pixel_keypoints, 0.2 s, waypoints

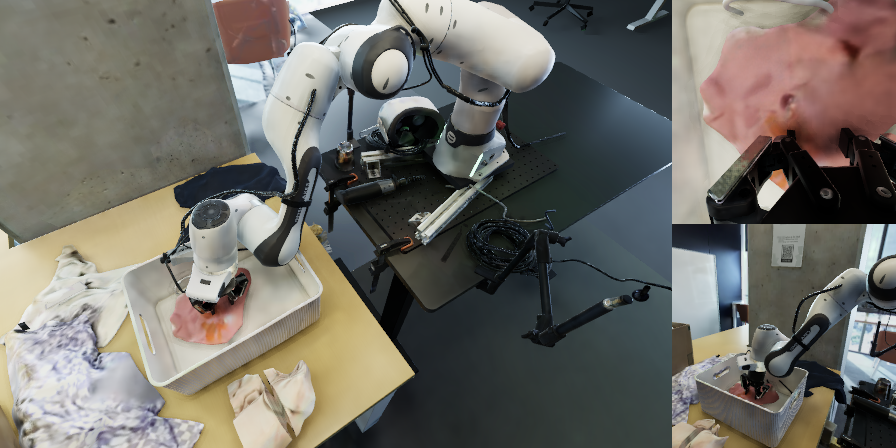R -292 213 887, -18 68 71, 79 -33 52, 45. Camera 868, 0 -60 -80

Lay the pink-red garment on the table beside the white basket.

R385584503384626516391621490
